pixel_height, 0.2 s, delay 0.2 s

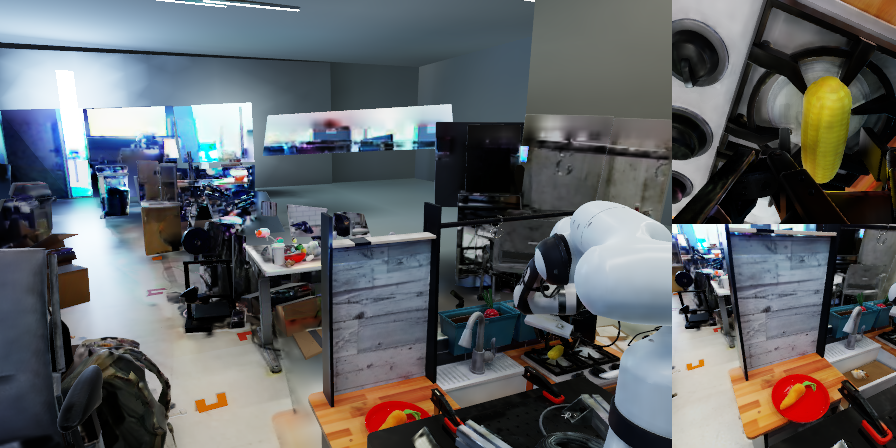R 734 711 1258, 19 96 18, -67 0 74, 55. Camera 763, 0 22 98, 100 0 0

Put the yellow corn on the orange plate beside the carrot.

R557351052499501500455
